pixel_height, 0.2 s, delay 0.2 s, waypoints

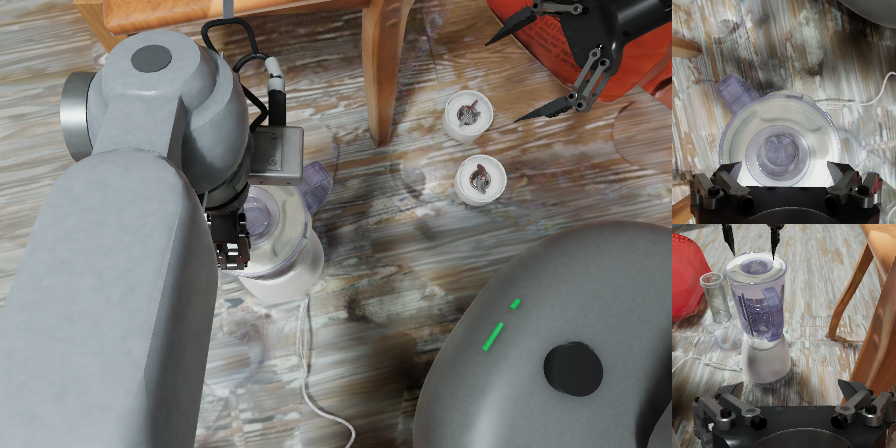R 190 617 286, -74 64 -22, -28 0 96, 96. L -103 637 132, 0 100 0, 0 0 -100, 86. Camera 1007, 0 98 19, 100 0 0

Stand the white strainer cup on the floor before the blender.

R504081391500500500501 L199264385500499499501
